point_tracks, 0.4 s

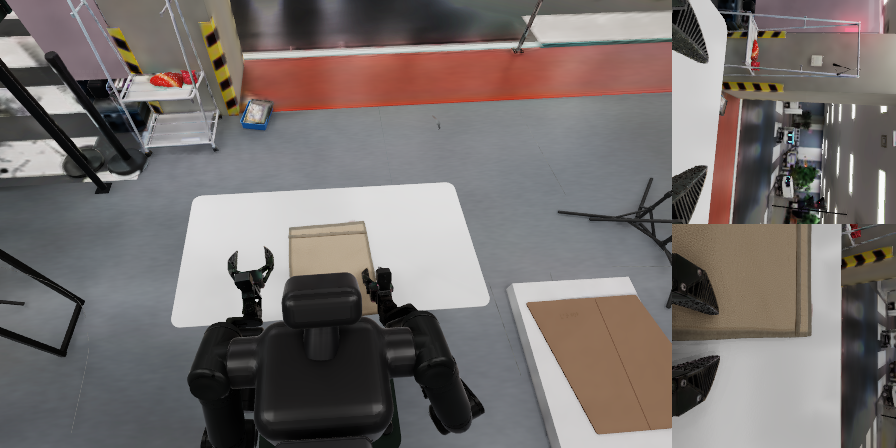R 148 180 1392, -9 -46 88, 99 -9 6, 43. L -306 76 1263, -16 -82 55, 99 -16 5, 93. Camera 1284, 0 -53 -84
0: (379.5, 288.4, 1.286)
1: (365.5, 270.3, 1.390)
2: (381.1, 268.7, 1.394)
10: (251.6, 275.2, 1.197)
11: (266.4, 242.6, 1.266)
12: (234.9, 247.8, 1.261)

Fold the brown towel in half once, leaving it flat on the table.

0: (379.3, 288.1, 1.287)
1: (365.4, 269.9, 1.391)
2: (381.0, 268.4, 1.395)
